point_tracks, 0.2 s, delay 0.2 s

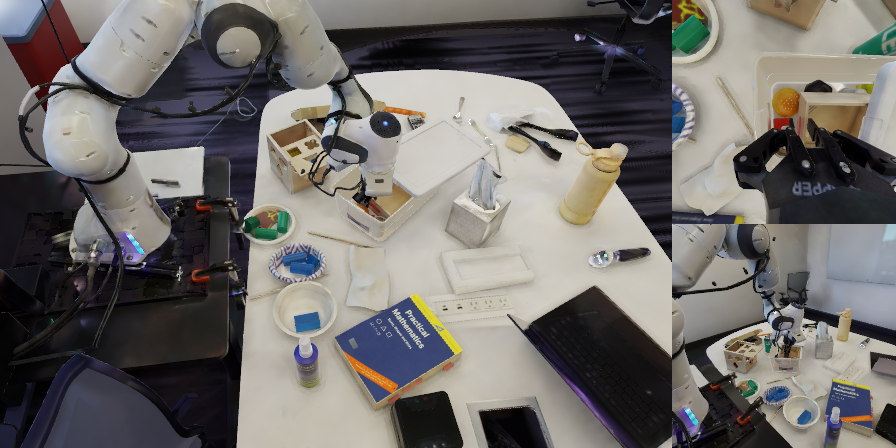R 94 -68 1346, -5 42 91, 70 -63 33, 29. Camera 1087, 0 -63 -78
0: (374.9, 177.7, 1.237)
1: (363.6, 205.0, 1.338)
2: (375.5, 194.3, 1.354)

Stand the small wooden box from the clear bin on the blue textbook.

0: (376.2, 178.6, 1.244)
1: (364.9, 205.3, 1.345)
2: (376.8, 194.3, 1.361)
